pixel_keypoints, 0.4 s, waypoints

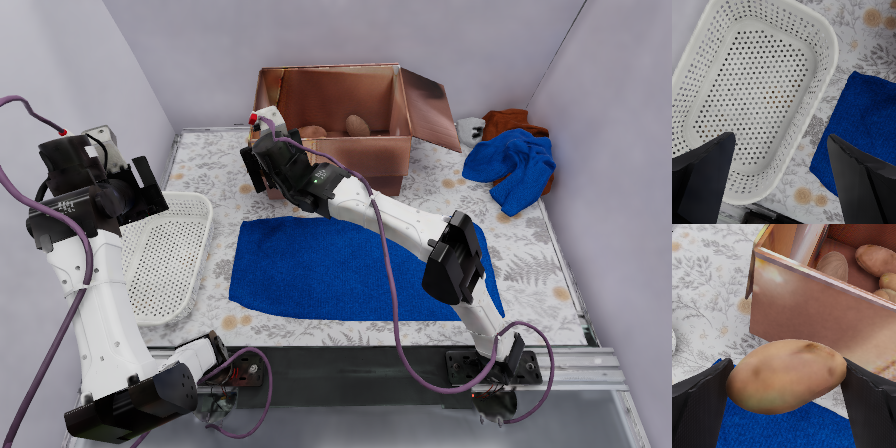R -140 -135 799, -41 -50 77, 89 -41 20, 74. L -376 -33 671, -27 -23 94, 92 -35 18, 69. Camera 852, -2 -51 -86

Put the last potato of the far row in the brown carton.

R482386448448358445469345438 L286494500329461501279487499
